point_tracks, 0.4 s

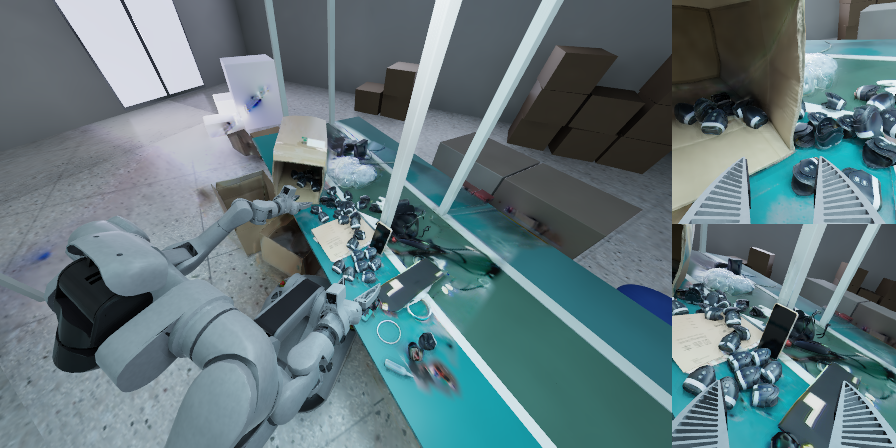R 84 204 748, 45 -31 84, 89 5 -46, 119. L -168 -123 1147, 38 -22 90, 85 46 -25, 72. Camera 871, 1 -68 -73
0: (346.0, 305.3, 0.647)
1: (342.2, 280.1, 0.780)
2: (380.1, 287.2, 0.716)
10: (291.1, 203.9, 1.040)
11: (311.2, 204.5, 1.136)
12: (297.0, 196.9, 1.159)

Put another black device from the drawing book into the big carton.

10: (293.7, 207.3, 1.026)
11: (314.3, 208.3, 1.121)
12: (299.8, 200.2, 1.146)
